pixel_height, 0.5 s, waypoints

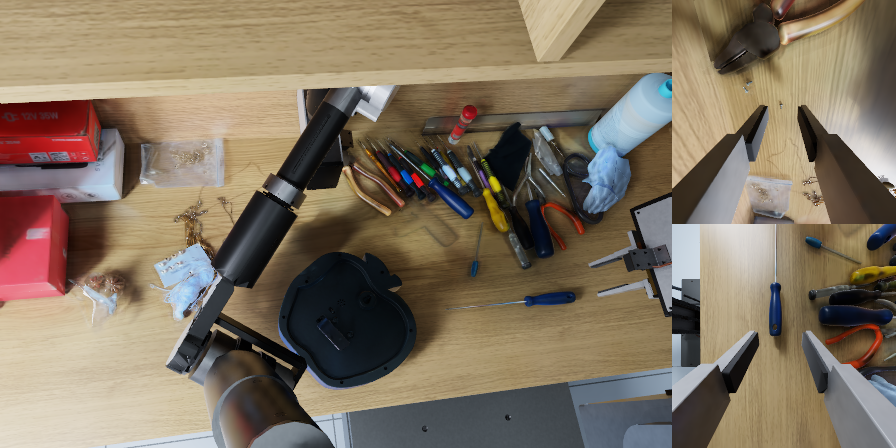R 477 717 207, -41 91 -5, -11 0 99, 37. L 43 763 399, -1 100 6, 12 6 -99, 25. Camera 804, 10 93 36, 99 -11 0

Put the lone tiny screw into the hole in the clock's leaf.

R603278087500500500499 L310164030501501500493
